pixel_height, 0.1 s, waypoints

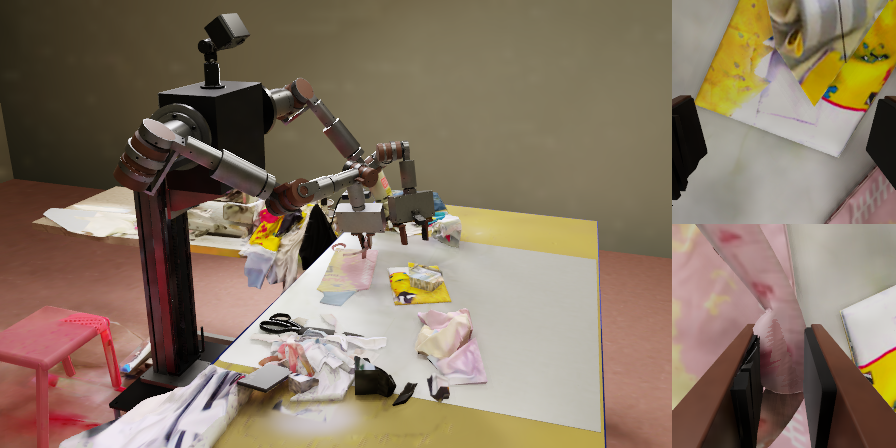R 98 778 1949, 19 94 29, 95 -10 -29, 16. L 251 755 1933, 12 97 -22, -88 0 -48, 72. Camera 873, 0 34 94, 100 0 0

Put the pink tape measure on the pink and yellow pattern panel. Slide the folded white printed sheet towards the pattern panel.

R366255066500506501495 L415239118500500500500
